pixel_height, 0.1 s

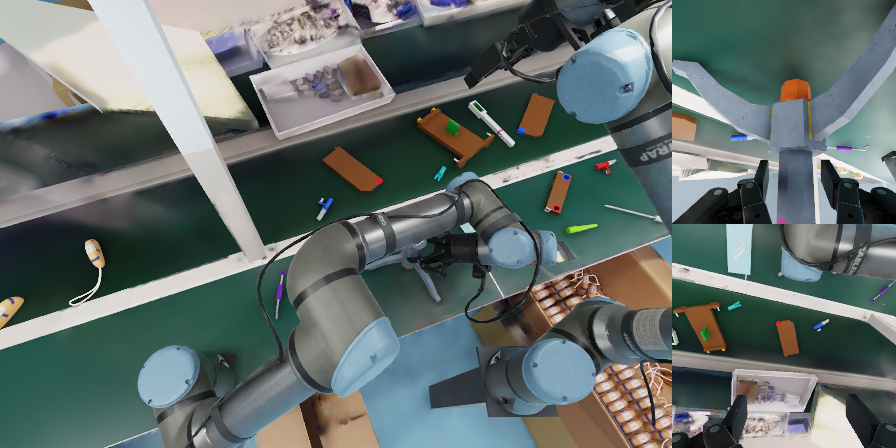R 252 459 531, -30 92 27, -82 -10 -57, 88. L 185 900 391, -79 57 22, -25 3 -97, 52. Camera 1008, -2 89 46, 100 2 0

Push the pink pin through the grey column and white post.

R486075549 L415250111500500500499
